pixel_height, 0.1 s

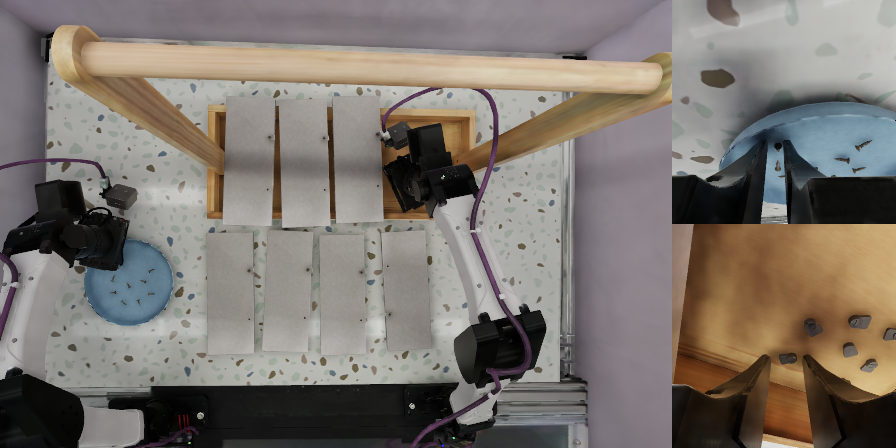R 203 880 70, -8 99 15, 89 1 45, 26. L -403 883 -63, -1 100 -3, 97 0 -23, 15. Camera 900, 5 100 1, 100 -5 0

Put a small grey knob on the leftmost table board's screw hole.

R409191025501501500500 L117257013500500498499
